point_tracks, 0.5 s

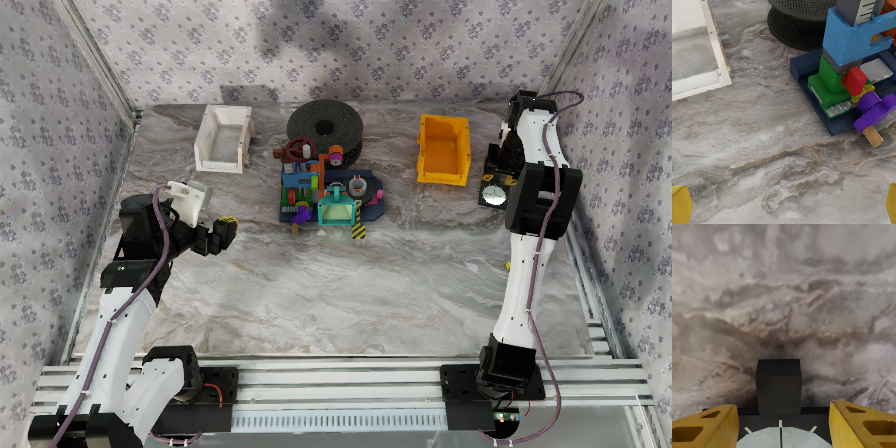R 410 -114 1119, 2 47 88, 96 22 -15, 37. L -248 -20 884, 35 -42 84, 91 35 -20, 80. Camera 947, -1 -49 -87
0: (514.4, 149.1, 1.013)
1: (487.1, 176.2, 1.123)
2: (510.2, 181.0, 1.115)
10: (171.5, 241.5, 0.783)
11: (233.0, 222.9, 0.874)
12: (190.0, 205.4, 0.894)

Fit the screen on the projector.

0: (513.4, 149.6, 1.019)
1: (486.3, 174.6, 1.132)
2: (509.4, 179.4, 1.124)
10: (171.4, 241.5, 0.783)
11: (233.0, 222.9, 0.873)
12: (190.0, 205.4, 0.894)
